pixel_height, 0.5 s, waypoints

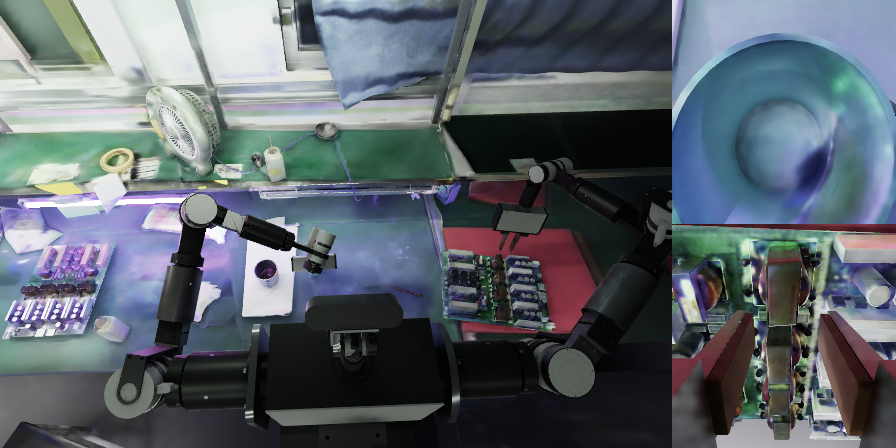R 570 1108 639, -4 96 -28, 99 0 -13, 27. L -83 1183 633, -4 84 54, 100 0 7, 59. Camera 1245, -1 83 55, 100 1 0

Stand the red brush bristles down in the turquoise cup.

R506247137500500500499 L316260060499500500515
